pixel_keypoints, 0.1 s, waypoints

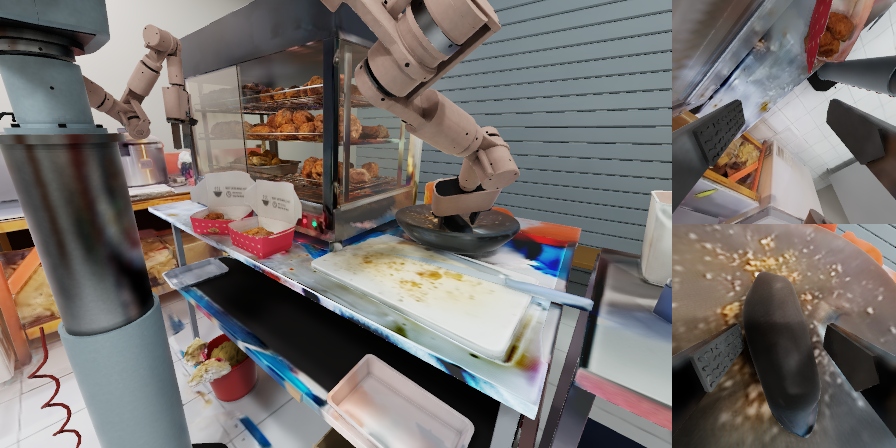R 343 -8 814, 21 46 86, 98 -14 -17, 79. L -562 -290 1044, -3 97 26, 13 26 -96, 82. Camera 335, 0 -95 -31

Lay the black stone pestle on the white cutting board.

R625465509604500506633494510 L343330500341382500353383500
